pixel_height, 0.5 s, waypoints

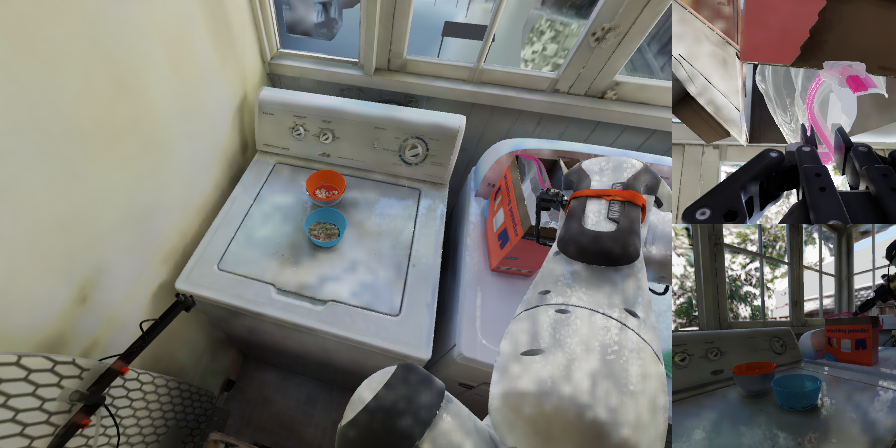R 464 539 456, 5 57 82, -100 0 6, 18. Camera 769, -2 81 58, 100 3 0

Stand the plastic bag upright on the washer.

R566176290499500500482
